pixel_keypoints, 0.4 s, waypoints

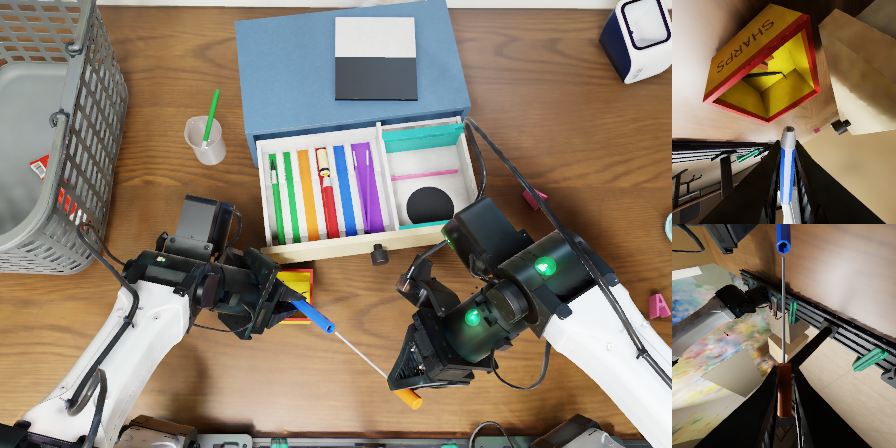R 73 175 665, -65 61 46, 69 20 70, 14. L -55 105 810, 67 22 71, 41 -91 -10, 14. Camera 898, 0 -33 -94

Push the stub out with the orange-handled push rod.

R624593465549671515563669496 L382593489457598492451619490
